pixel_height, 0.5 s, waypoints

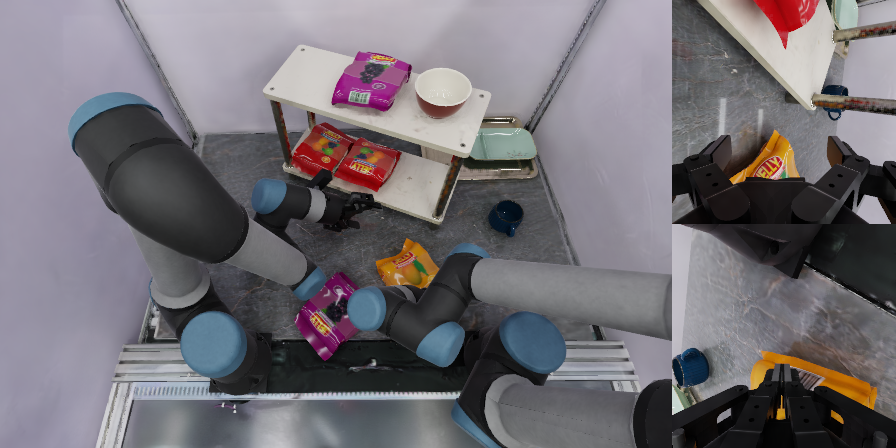R 186 865 287, 57 76 31, -67 65 -37, 1. L 44 809 487, 78 61 16, 60 -79 8, 85. Camera 947, -4 86 50, 100 5 0

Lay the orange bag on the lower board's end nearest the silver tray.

R430299082500500500499 L385232128502587499499
